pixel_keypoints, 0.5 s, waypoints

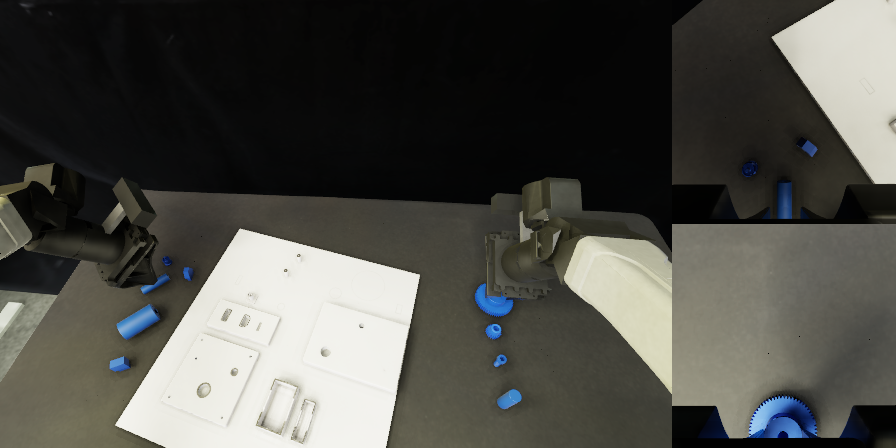R 280 123 584, 8 23 97, 99 8 -10, 30. L -344 95 616, 42 28 86, 63 59 -50, 26. Camera 569, -3 -63 -78

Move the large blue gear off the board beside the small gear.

R696601503656600502669601507 L241560499316588501308566497
